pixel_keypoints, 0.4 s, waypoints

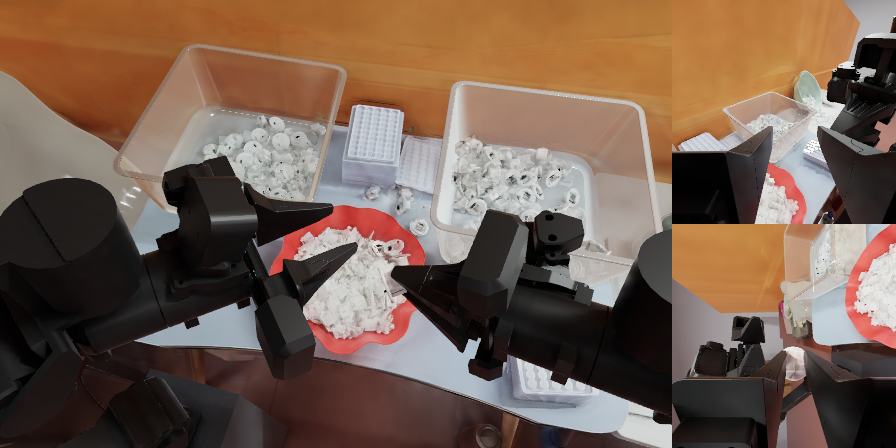R 61 50 364, -83 -24 49, 29 57 77, 15. L -3 7 359, 89 -30 36, 45 73 -51, 41. Camera 636, -1 -49 -87

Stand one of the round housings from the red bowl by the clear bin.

R720662500567573505573597495 L352623489513601459488516458
